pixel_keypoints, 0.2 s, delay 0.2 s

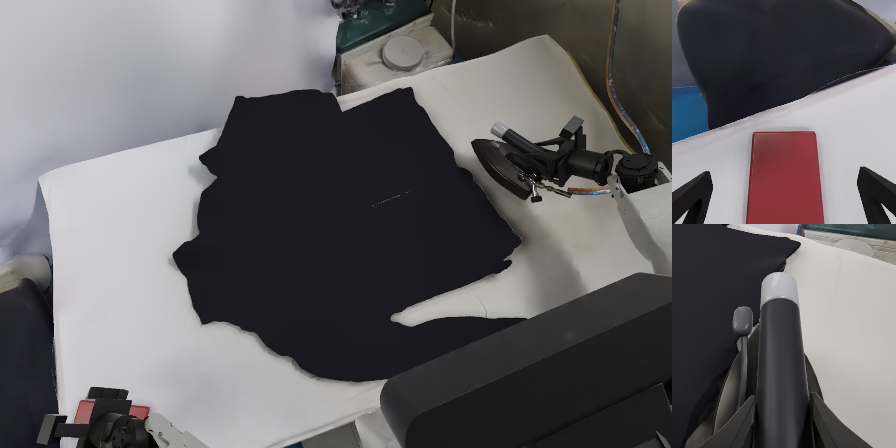R 453 -164 991, -63 -34 70, 68 -68 28, 32. L -474 378 819, -78 16 60, 10 -92 37, 89. Camera 992, 0 -37 -93

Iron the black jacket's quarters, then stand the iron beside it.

R740419492681415493685405485 L281809496260749497241847494
